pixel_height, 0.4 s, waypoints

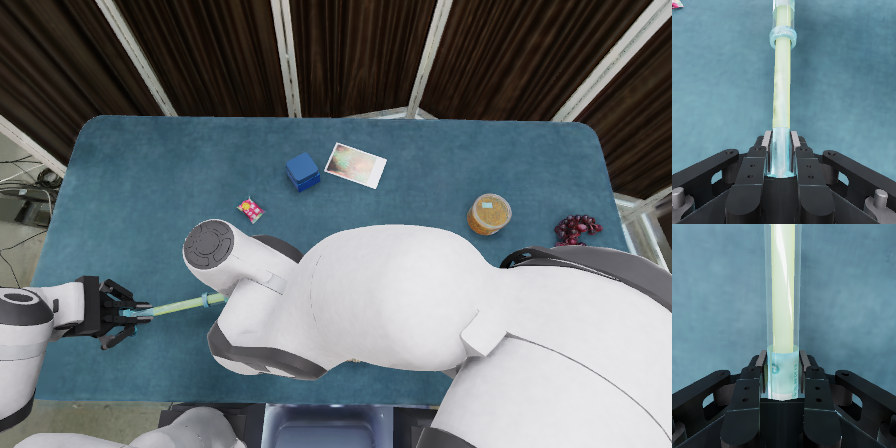R -164 803 161, -1 100 2, 22 2 -97, 25. L -387 796 110, 49 86 14, 23 2 -97, 15. Camera 864, 1 93 36, 100 -1 0

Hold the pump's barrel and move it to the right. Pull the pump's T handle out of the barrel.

R260291059497501499475 L097325064497501501485
